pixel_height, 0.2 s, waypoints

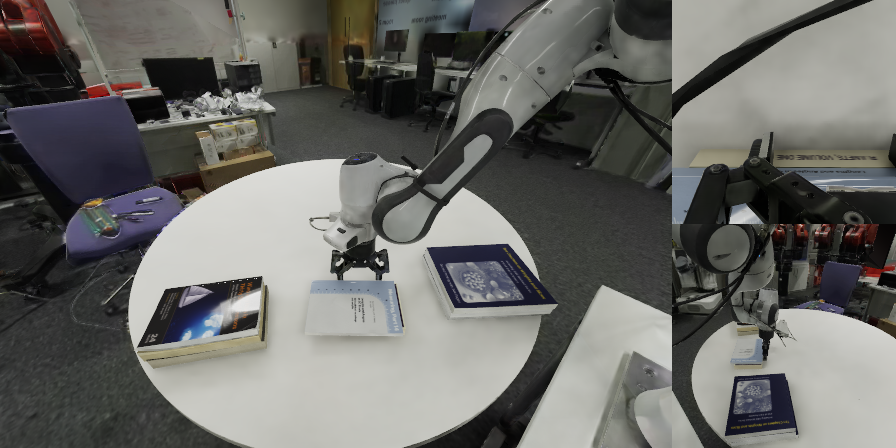R 45 552 478, 1 100 -6, 100 -1 -3, 87. Camera 562, -2 60 80, 100 3 0

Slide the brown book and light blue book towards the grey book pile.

R358285005499499501501
